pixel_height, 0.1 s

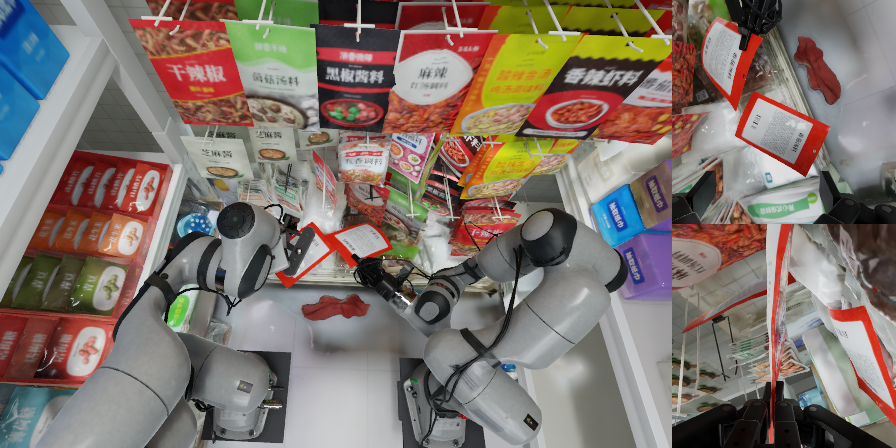R 74 1057 408, -73 -1 68, -29 91 -31, 5. L -122 867 370, 14 95 26, -44 30 -85, 90. Camera 1277, 1 89 45, 100 -1 0

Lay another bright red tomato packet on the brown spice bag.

R356264169511501480495 L288246411500500500500
